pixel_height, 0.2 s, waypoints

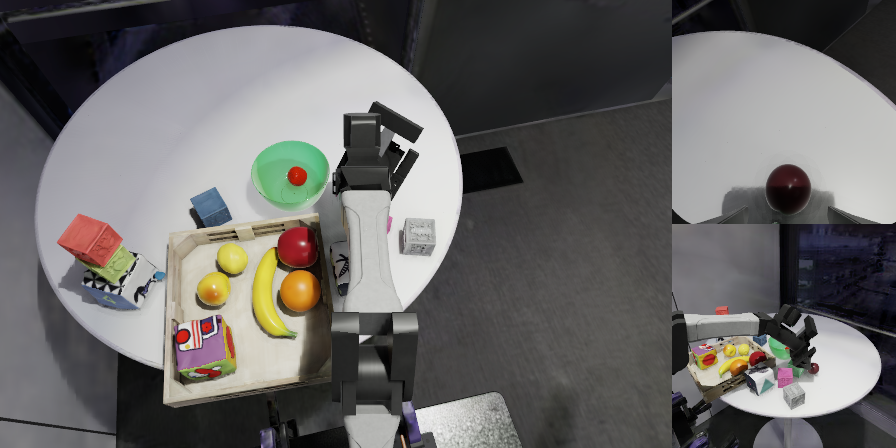R 72 700 499, 32 63 71, 84 16 -51, 69. Camera 766, 0 88 48, 100 0 0

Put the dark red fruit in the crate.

R375175048498500500501
